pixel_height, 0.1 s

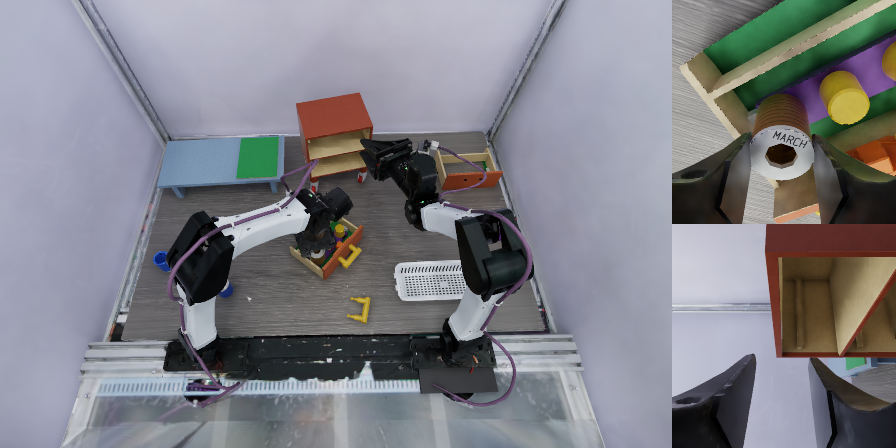R 71 691 636, -47 1 88, 1 100 -1, 36. L -65 861 429, -13 94 32, 92 0 39, 43. Camera 929, -1 86 51, 100 1 0

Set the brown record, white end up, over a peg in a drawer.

R366148238500500500499 L316249066500500501457
